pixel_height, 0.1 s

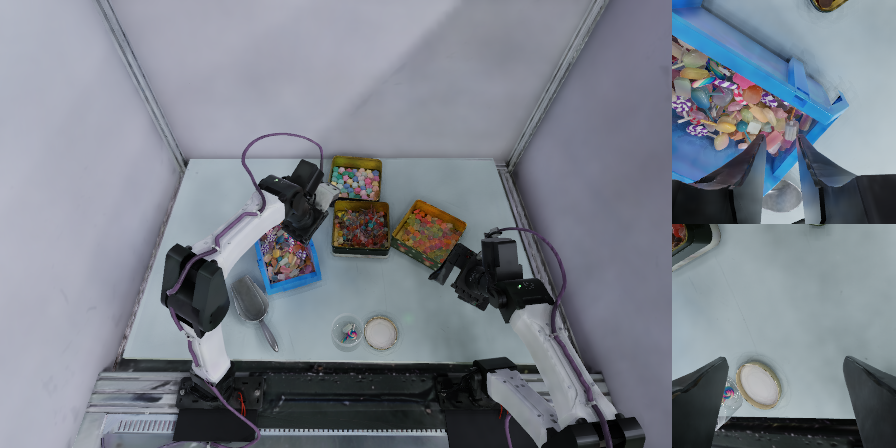R 269 816 380, -19 79 59, 83 45 -34, 84. L -87 801 503, 17 94 30, 79 5 -61, 22. Camera 951, 0 83 56, 100 0 0

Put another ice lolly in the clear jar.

R449285135 L299228157499512498499
